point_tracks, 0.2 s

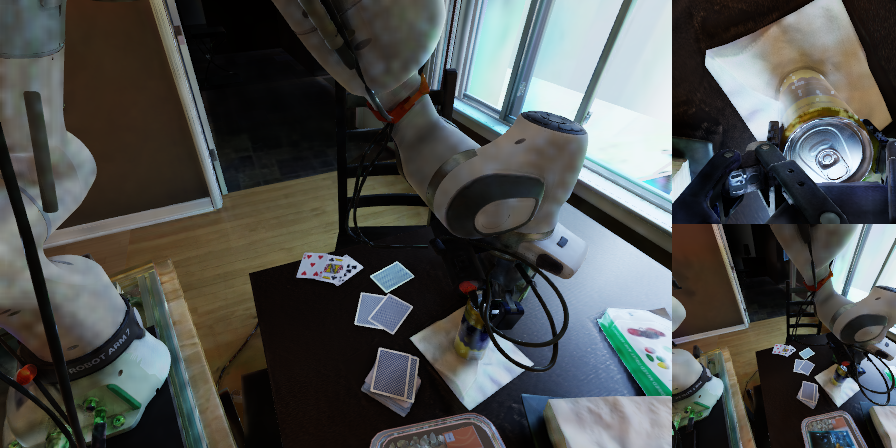R 253 154 598, 3 78 63, -2 -62 78, 59. Camera 624, -3 -78 -63
0: (500.7, 263.8, 0.523)
1: (490.7, 332.7, 0.567)
2: (474.8, 295.1, 0.629)

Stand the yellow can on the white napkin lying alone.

0: (499.7, 263.6, 0.519)
1: (485.0, 322.7, 0.579)
2: (477.4, 304.3, 0.609)
